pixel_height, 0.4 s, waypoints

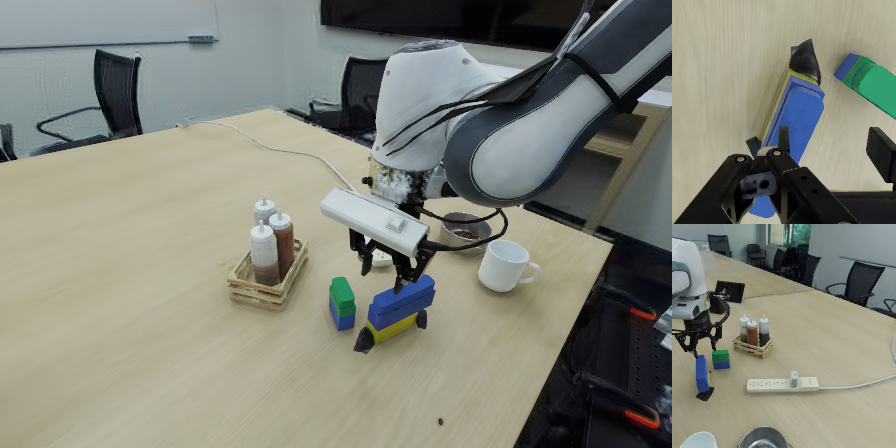R 92 383 393, -3 100 -2, -78 -1 63, 59. Camera 505, 2 57 82, 100 -4 0

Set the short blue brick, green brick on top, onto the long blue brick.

R356266129503422498501
